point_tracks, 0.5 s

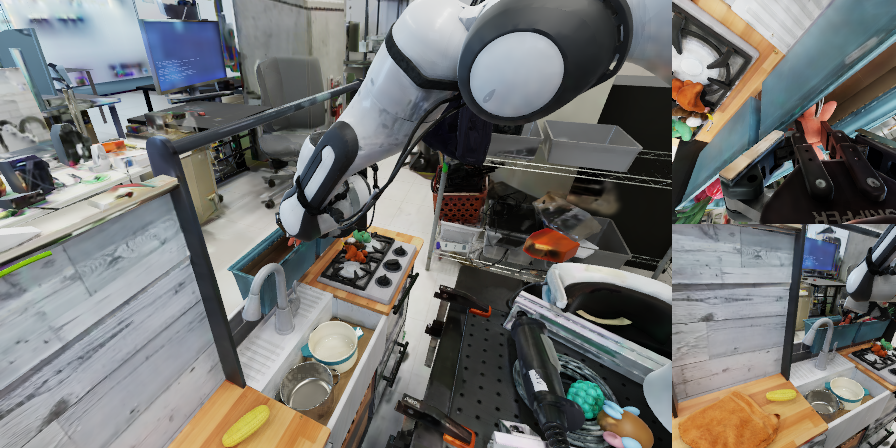R -105 28 890, -26 54 80, -95 2 -32, 24. Camera 644, 0 -86 -52
0: (305.3, 208.7, 0.794)
1: (305.1, 234.2, 0.897)
2: (289.0, 234.6, 0.883)

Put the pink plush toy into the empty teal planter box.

0: (305.2, 208.7, 0.794)
1: (307.3, 234.0, 0.899)
2: (286.2, 234.8, 0.880)
